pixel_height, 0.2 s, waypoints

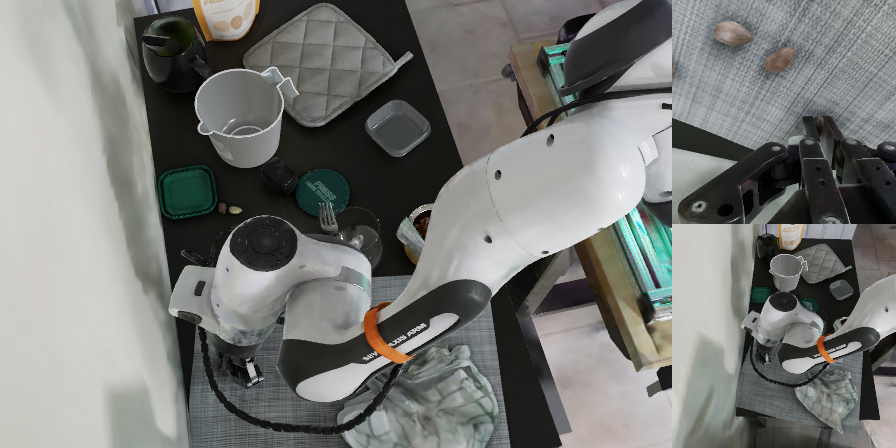R -158 1023 268, -25 96 -13, 52 2 -85, 11. Camera 1039, 0 90 43, 100 0 0

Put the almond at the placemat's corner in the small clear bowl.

R224352063500500499490
